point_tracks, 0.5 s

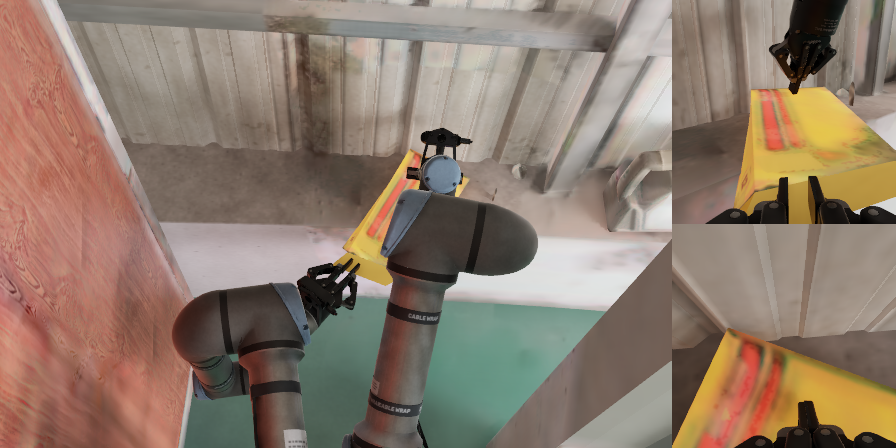R 225 -111 2099, 5 -3 100, 99 12 -5, 1. L 36 95 2022, 62 -62 49, 77 58 -25, 17. Camera 2564, 0 -39 -92
0: (435.9, 175.2, 1.979)
1: (428.4, 175.6, 2.099)
2: (437.3, 176.7, 2.098)
10: (318.5, 301.6, 1.964)
11: (358.6, 271.2, 2.018)
12: (345.8, 261.4, 2.027)

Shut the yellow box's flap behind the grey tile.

0: (436.0, 175.1, 1.979)
1: (428.6, 175.6, 2.099)
2: (437.2, 176.6, 2.098)
10: (316.1, 308.1, 2.036)
11: (357.4, 275.2, 2.062)
12: (345.3, 265.1, 2.072)
